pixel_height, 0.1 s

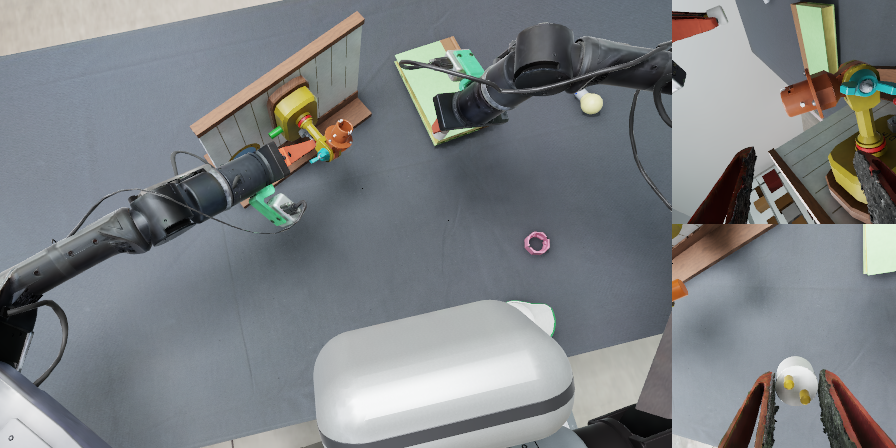R 171 762 363, -30 95 9, 93 27 24, 21. L -57 751 325, 70 43 57, -55 83 5, 51. Camera 1029, 0 96 27, 100 0 0

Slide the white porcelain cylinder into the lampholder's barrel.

R411119287498495506480 L299148278500500500499
